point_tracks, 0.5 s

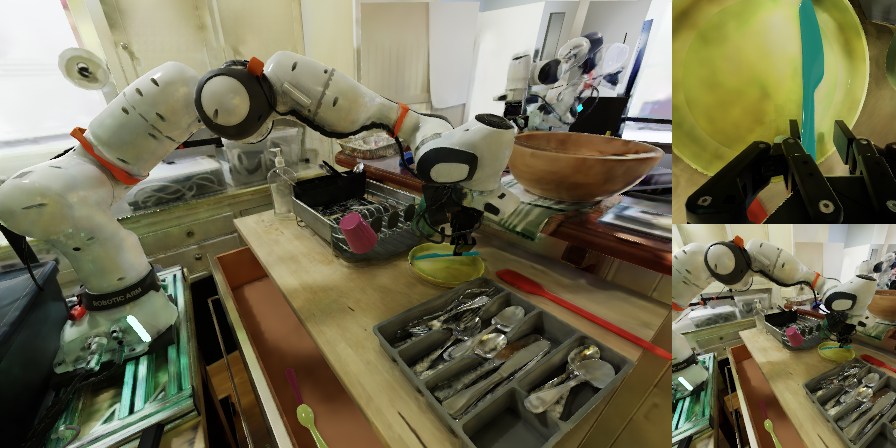R 321 61 725, 9 73 68, 10 -68 72, 32. Camera 437, -6 -90 -44
0: (466.6, 212.8, 0.644)
1: (458.2, 254.3, 0.706)
2: (454.0, 239.8, 0.744)

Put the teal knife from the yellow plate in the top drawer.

0: (465.7, 212.8, 0.644)
1: (457.3, 254.2, 0.706)
2: (453.1, 239.8, 0.743)
